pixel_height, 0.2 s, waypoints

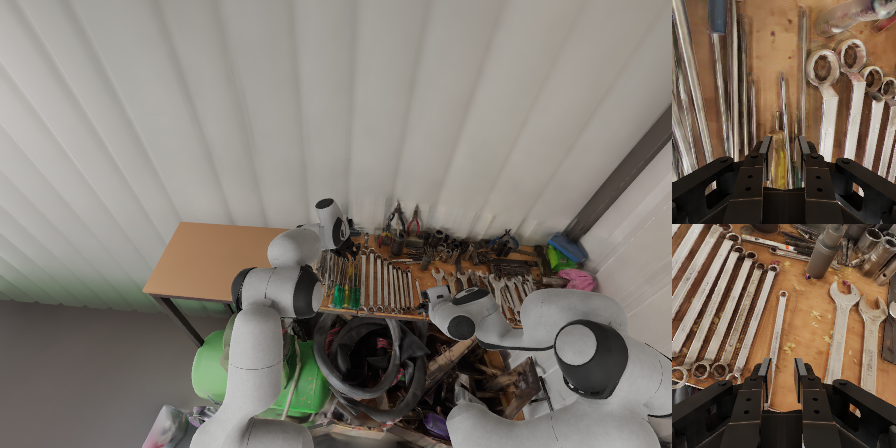R 357 1065 548, 4 78 63, 97 -19 17, 20. L 69 1089 765, 32 95 -5, 94 -32 -12, 22. Camera 1146, 1 75 66, 100 -1 0

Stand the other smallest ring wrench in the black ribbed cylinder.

R427304063502509516499 L350257054501497498499
